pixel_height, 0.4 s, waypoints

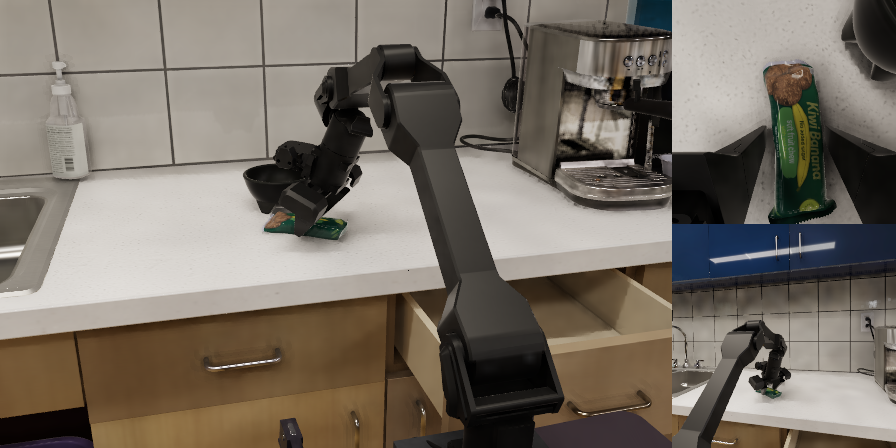R -44 369 1003, -36 91 21, 38 -6 92, 53. Camera 572, 0 35 94, 100 0 0

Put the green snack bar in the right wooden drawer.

R308223203500500500477
